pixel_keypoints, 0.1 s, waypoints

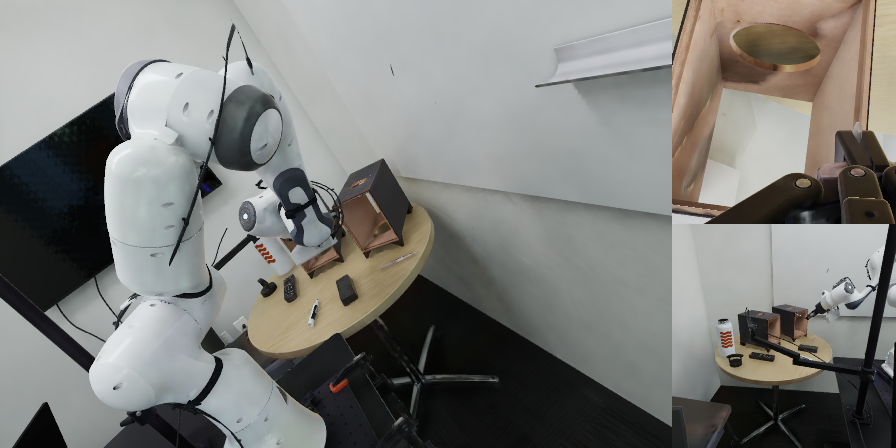R -3 6 1122, 56 7 82, -74 49 47, 4. Camera 579, -54 -77 -34

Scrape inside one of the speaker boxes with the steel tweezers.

R487508512512514513508517509
